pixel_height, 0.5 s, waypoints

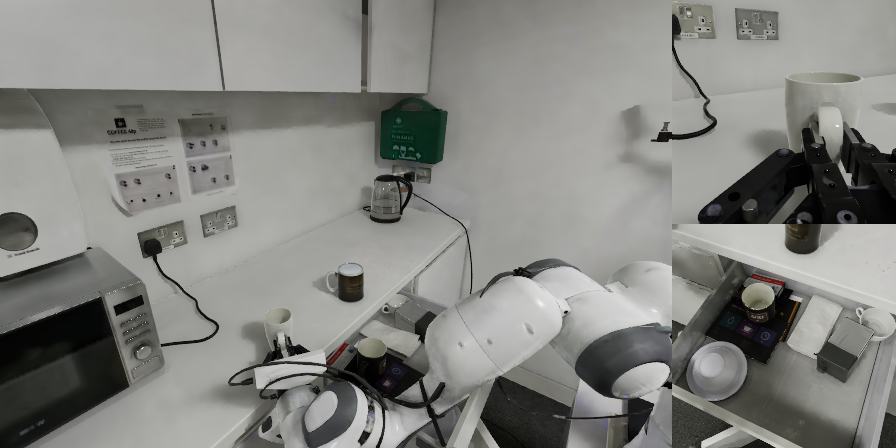R -140 542 630, -33 -6 94, 95 0 33, 17. Camera 612, -1 36 93, 100 2 0

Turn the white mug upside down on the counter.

R282341073501501500483
